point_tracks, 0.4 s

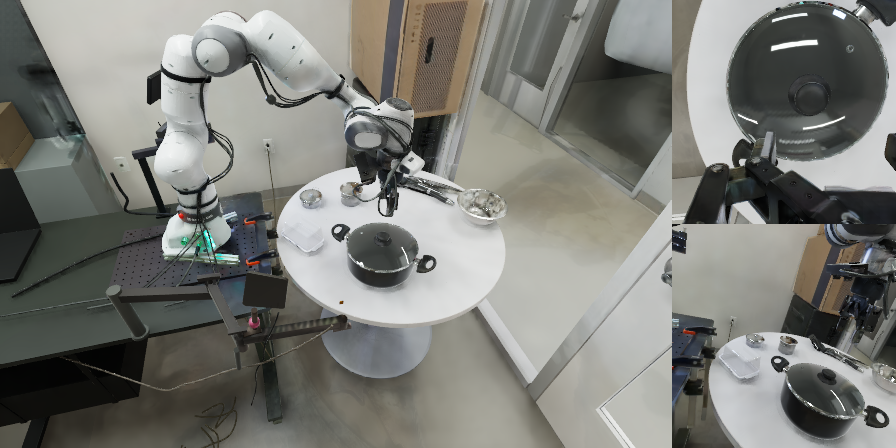R 159 -52 1166, -1 74 67, -11 -67 74, 81. Camera 1022, 0 -74 -67
0: (390.5, 175.8, 1.086)
1: (389.8, 217.9, 1.129)
2: (383.1, 197.5, 1.203)

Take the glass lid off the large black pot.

0: (388.0, 193.9, 1.127)
1: (387.6, 233.8, 1.170)
2: (381.2, 213.1, 1.245)
